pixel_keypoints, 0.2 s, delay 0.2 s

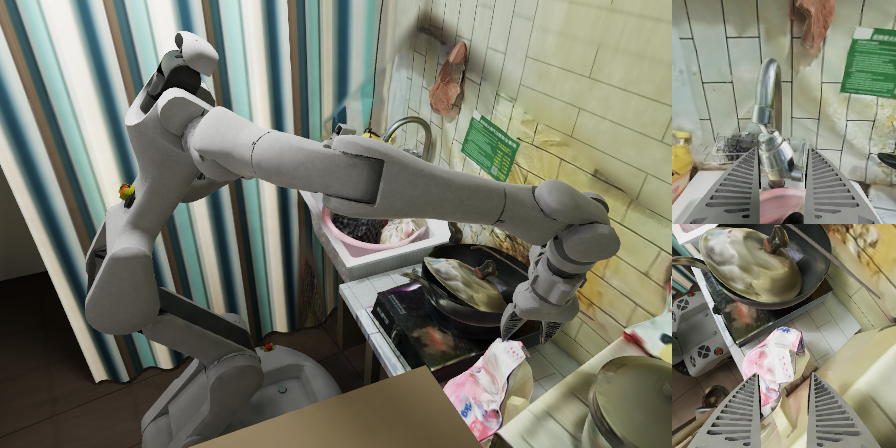R 369 220 947, 3 65 76, 99 7 -10, 65. L 168 -223 1598, 89 -1 45, 39 52 -76, 62. Base. Camera 1021, 0 -83 -56

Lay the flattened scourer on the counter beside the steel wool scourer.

R704619500663663500711670500 L519397499557409495543391502 B500500500
